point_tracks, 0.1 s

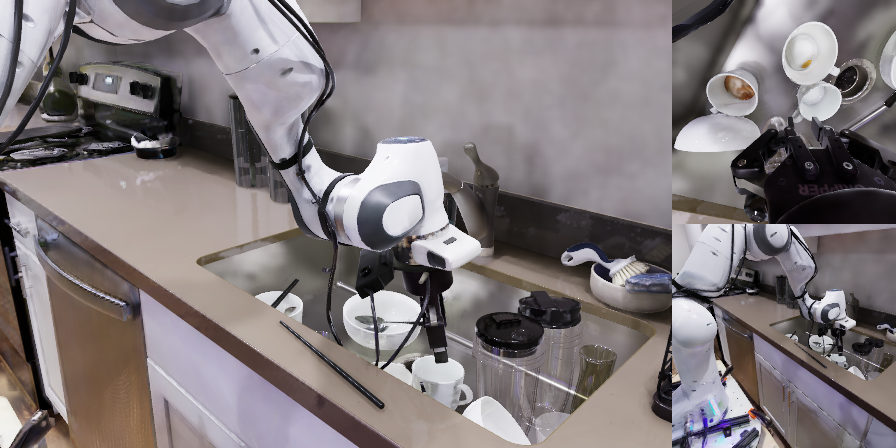R 166 198 901, 21 92 34, 11 -36 92, 34. Camera 436, 0 -94 -34
0: (428.7, 282.2, 0.861)
1: (441.4, 358.9, 0.876)
2: (439.3, 339.7, 0.926)

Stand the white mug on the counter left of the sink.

0: (430.6, 299.5, 0.881)
1: (443.1, 374.1, 0.897)
2: (441.5, 354.2, 0.946)
